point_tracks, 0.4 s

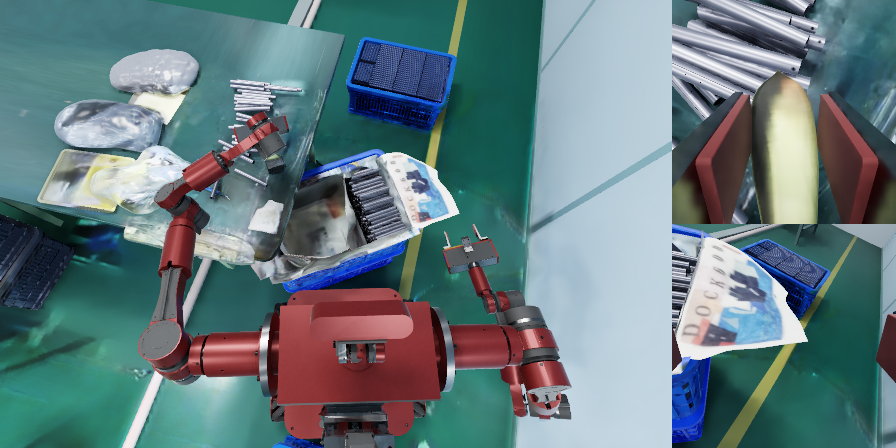R 445 30 1207, -5 -73 68, 94 -26 -21, 92. L -244 -305 1152, -14 -13 98, 95 -28 10, 29. Camera 1124, -1 -35 -94
0: (471.1, 259.4, 1.125)
1: (444.5, 236.4, 1.218)
2: (476.4, 228.4, 1.195)
10: (261.9, 129.9, 1.034)
11: (271.5, 133.0, 1.154)
12: (257.6, 136.7, 1.149)

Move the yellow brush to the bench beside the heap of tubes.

0: (471.3, 260.0, 1.126)
1: (444.8, 237.0, 1.219)
2: (476.6, 229.0, 1.196)
10: (277.7, 123.8, 1.107)
11: (286.5, 128.6, 1.226)
12: (281.0, 128.8, 1.226)
